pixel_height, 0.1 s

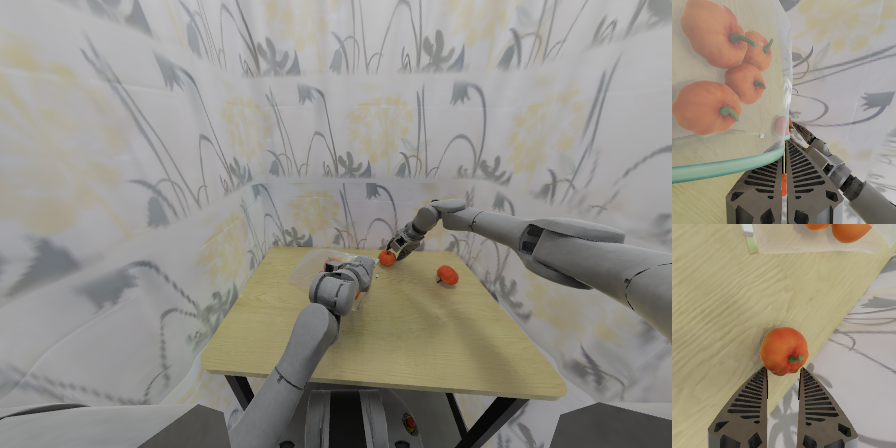R 275 546 740, -15 86 48, -57 -47 67, 56. L 129 455 547, 42 44 79, 15 -89 42, 3. Base. Camera 593, 0 46 89, 100 1 0

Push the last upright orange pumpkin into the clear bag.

R393256044499489500499 L372265138500500500497 B500500500
